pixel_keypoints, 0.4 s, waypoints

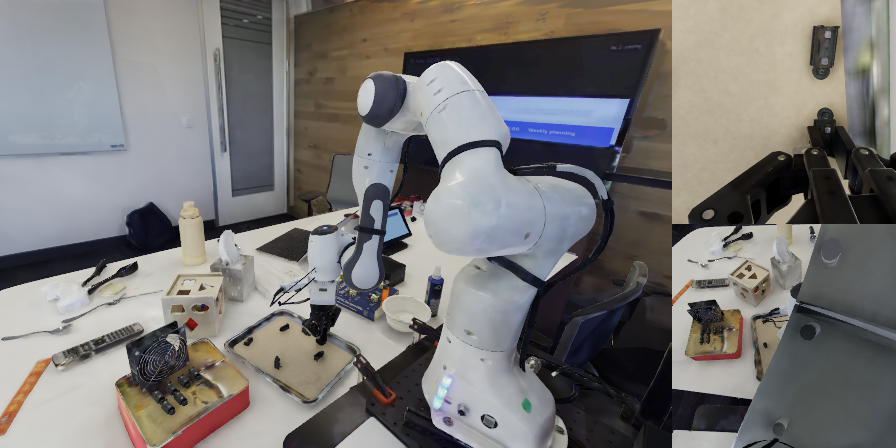R -43 334 950, -6 93 35, 71 -21 67, 15. Camera 664, 6 -94 -35

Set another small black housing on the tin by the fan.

R486609490482664496488660484
